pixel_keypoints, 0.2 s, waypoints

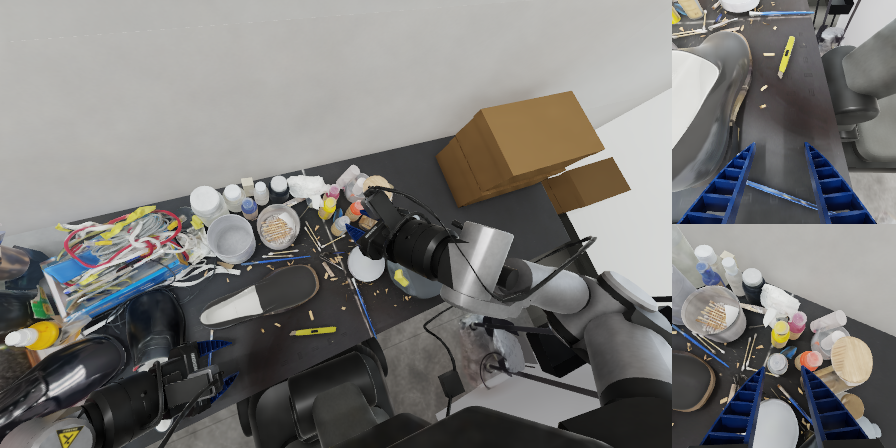R 48 -6 653, -54 -27 79, 71 -65 26, 43. L -224 283 604, 51 1 86, 32 93 -20, 56. Camera 735, 20 -27 -94

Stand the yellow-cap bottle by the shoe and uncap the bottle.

R540520516499493511519477510 L335744500396729501388678499
